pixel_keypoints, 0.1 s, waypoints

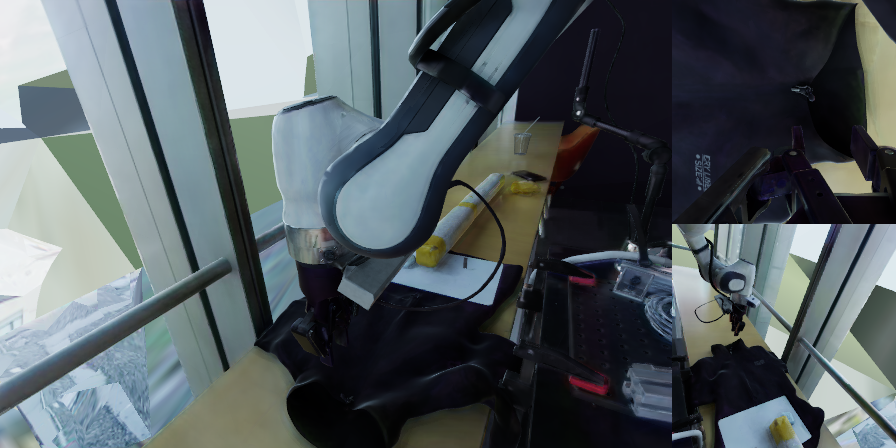R -2 185 489, 9 91 41, -53 39 -76, 40. Camera 519, -9 -91 -41

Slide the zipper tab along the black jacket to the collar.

R495583493512666490492703497
